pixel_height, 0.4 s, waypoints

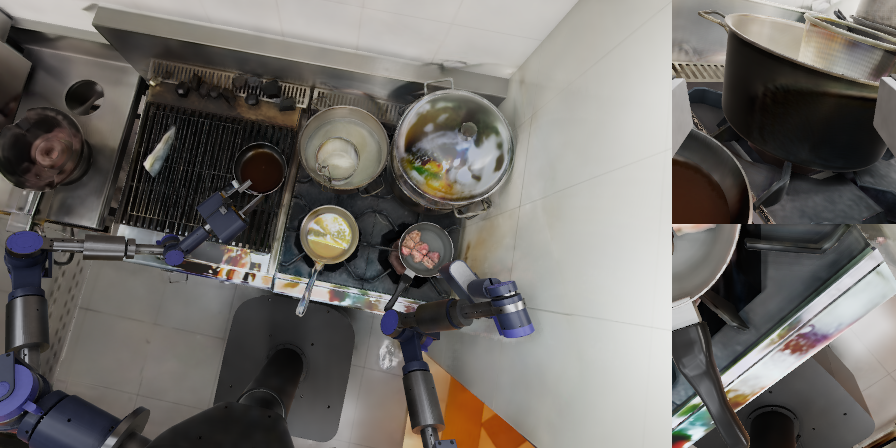R 338 1043 -40, -1 100 -4, 60 -2 -80, 90. L -253 1072 259, 75 2 66, 64 -26 -72, 62. Camera 1240, 0 99 14, 100 0 0

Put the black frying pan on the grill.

R452287191502495496499 L208193141513516541499
